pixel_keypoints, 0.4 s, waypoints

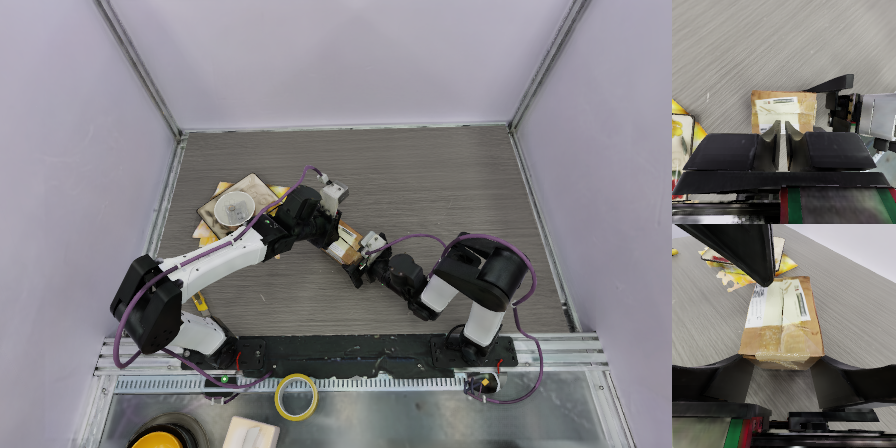R 54 85 990, -69 -46 55, 67 -69 26, 81. L -3 25 925, 60 -10 79, 73 48 -50, 7. Camera 944, -3 -50 -86

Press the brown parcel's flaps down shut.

R559569477517543488533520477 L431520484471524493446509510
